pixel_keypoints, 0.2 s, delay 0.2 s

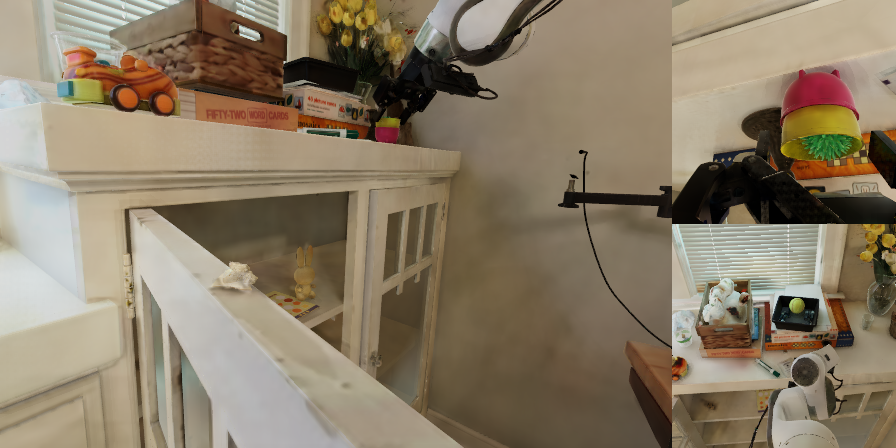R 123 -244 824, -40 59 70, -85 6 -53, 74. Camera -33, 5 -98 -19

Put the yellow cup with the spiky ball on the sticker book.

R581276498558345481547343518
